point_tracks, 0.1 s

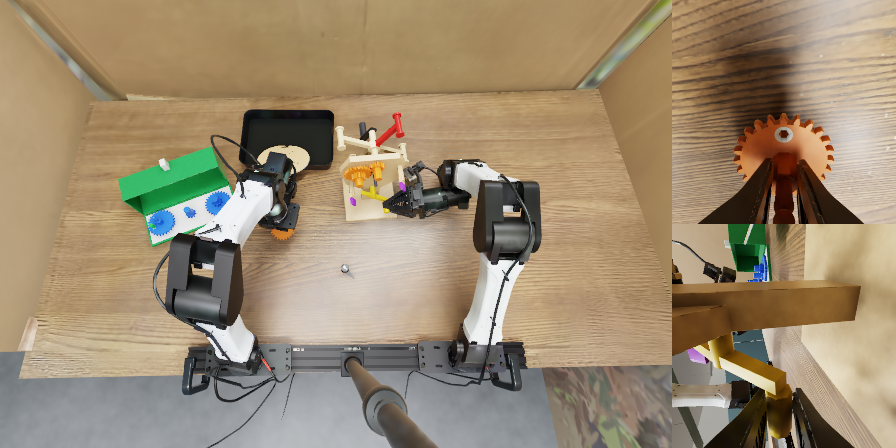R 133 -46 893, -97 16 20, 24 30 92, 15. L -141 2 901, 1 32 95, 99 16 -7, 16. Camera 893, -1 -33 -94
0: (434.7, 198.3, 0.869)
1: (386.6, 203.9, 0.877)
2: (387.9, 208.5, 0.909)
10: (273.6, 208.0, 0.787)
11: (288.6, 225.9, 0.900)
12: (275.3, 223.7, 0.902)

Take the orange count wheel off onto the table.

0: (434.7, 198.2, 0.869)
1: (386.9, 204.8, 0.883)
2: (387.6, 207.5, 0.902)
10: (272.5, 211.7, 0.790)
11: (284.6, 229.1, 0.902)
12: (276.7, 227.7, 0.904)
